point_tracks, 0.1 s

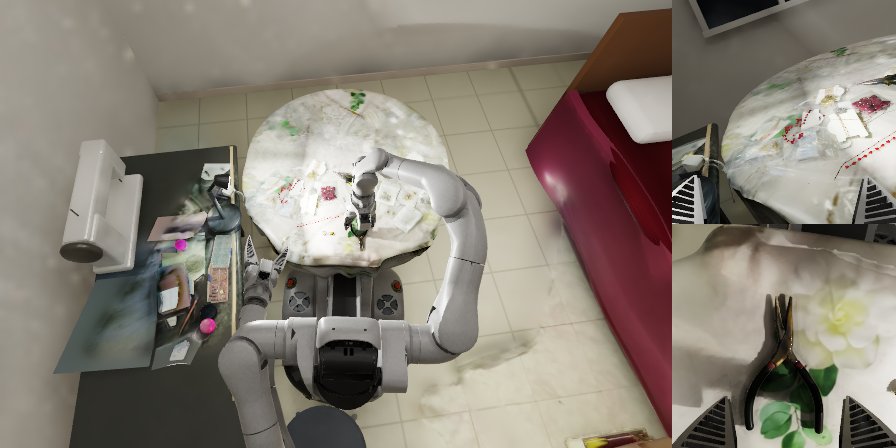R 85 8 1431, 0 46 89, -100 7 -4, 84. L -227 69 1292, 2 -67 74, 94 26 21, 119. Camera 1300, 0 -46 -89
0: (360.9, 210.1, 1.325)
1: (372.9, 225.0, 1.433)
2: (345.0, 227.1, 1.429)
10: (262.4, 271.8, 1.203)
11: (288.3, 249.7, 1.307)
12: (247.7, 239.2, 1.277)

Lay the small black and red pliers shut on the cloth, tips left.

0: (360.8, 211.1, 1.331)
1: (373.2, 226.1, 1.439)
2: (345.0, 227.9, 1.436)
